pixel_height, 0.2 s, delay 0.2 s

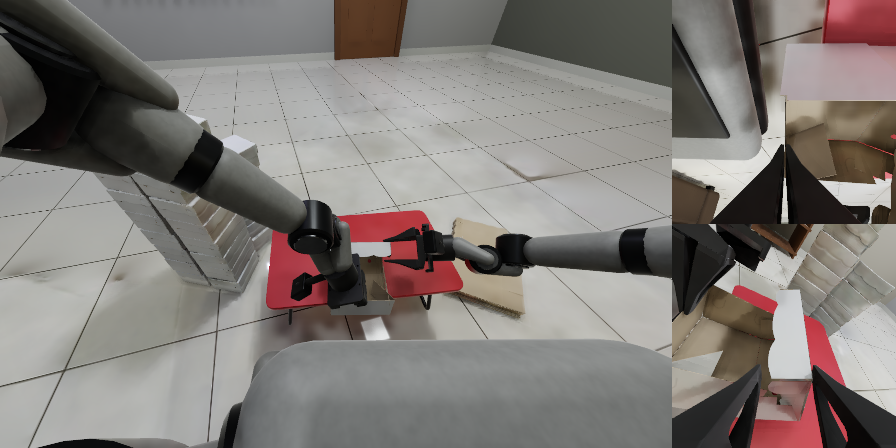R 124 431 339, -95 27 15, -2 -52 86, 43. L 48 469 236, 35 94 -1, -1 2 100, 1. Base. Camera 542, 0 71 70, 100 0 0

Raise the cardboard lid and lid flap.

R389251111500500500490 L357299074500500500499
